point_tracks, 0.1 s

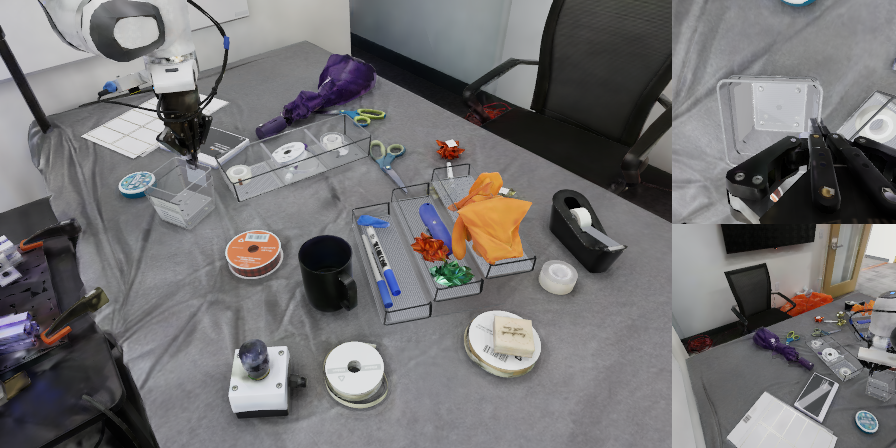R -286 -123 921, 0 81 58, 48 -51 71, 2. Camera 601, -6 -75 -66
0: (180.6, 104.8, 0.851)
1: (188.7, 165.0, 0.913)
2: (196.5, 160.3, 0.929)

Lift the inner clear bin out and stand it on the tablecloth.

0: (172.6, 80.6, 0.819)
1: (181.7, 144.5, 0.882)
2: (189.0, 140.5, 0.896)
